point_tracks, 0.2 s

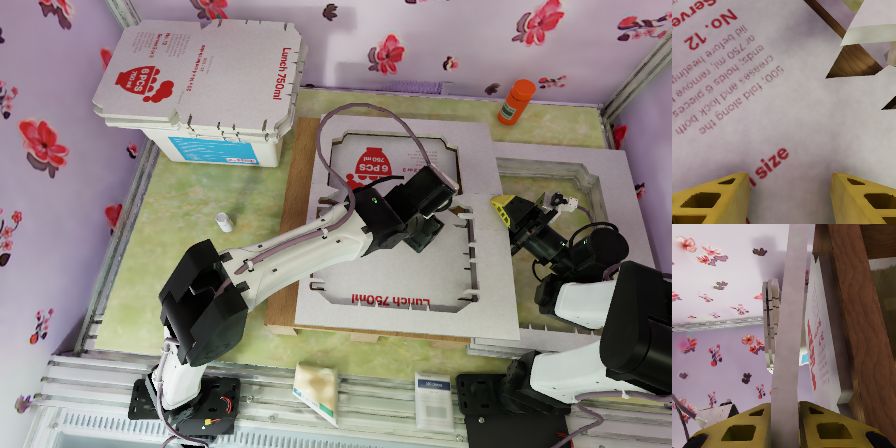R 298 -39 725, -67 -67 33, -3 46 89, 9. L 163 -10 744, 44 -4 90, 70 64 -31, 39. Camera 803, -2 -41 -91
0: (548.8, 247.2, 0.686)
1: (497.6, 199.3, 0.712)
2: (491.5, 207.2, 0.738)
10: (402.7, 221.3, 0.636)
11: (432.4, 228.7, 0.735)
12: (408.8, 209.4, 0.753)

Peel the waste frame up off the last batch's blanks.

0: (552.9, 242.4, 0.676)
1: (499.9, 195.3, 0.702)
2: (495.7, 200.3, 0.721)
10: (402.3, 221.5, 0.636)
11: (431.2, 230.8, 0.735)
12: (407.6, 211.1, 0.754)
